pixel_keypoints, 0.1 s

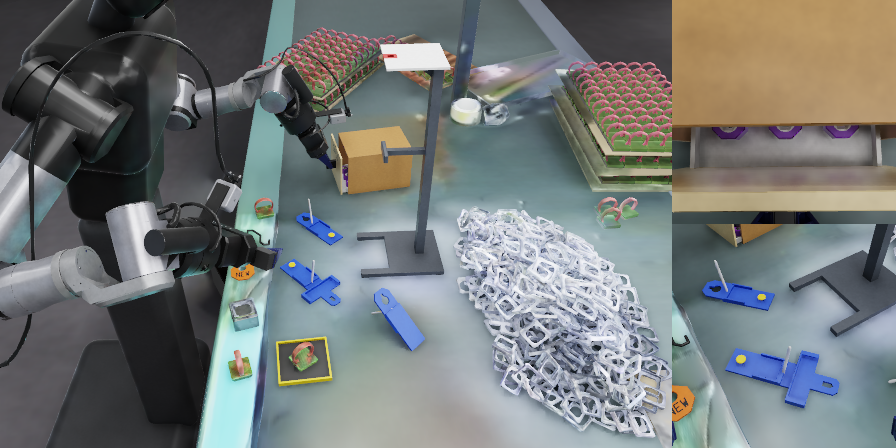R -146 31 1060, 42 -10 90, 88 30 -38, 103. L -15 -163 1626, 51 59 62, 20 62 -76, 9. Camera 962, -1 -78 -63

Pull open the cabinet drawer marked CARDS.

R379539500 L469371502492419505491414500
